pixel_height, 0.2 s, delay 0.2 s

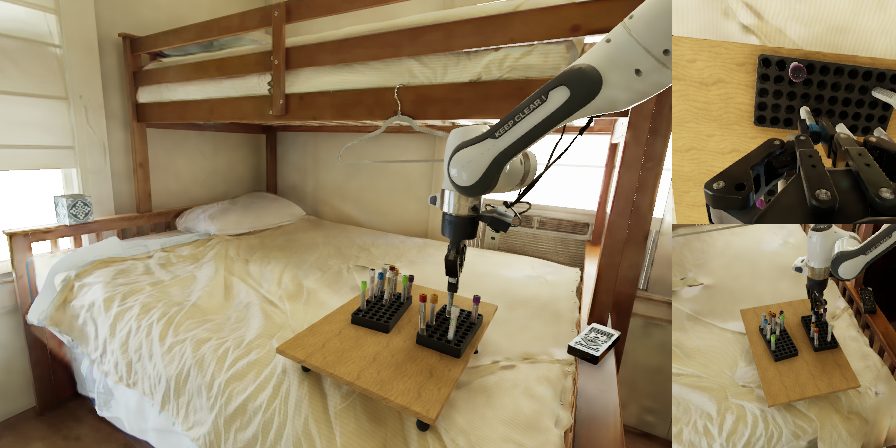R 274 305 767, 1 100 0, -47 0 -88, 16. Camera 617, 1 22 98, 100 -3 0

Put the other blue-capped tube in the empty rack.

R452293292500501500484
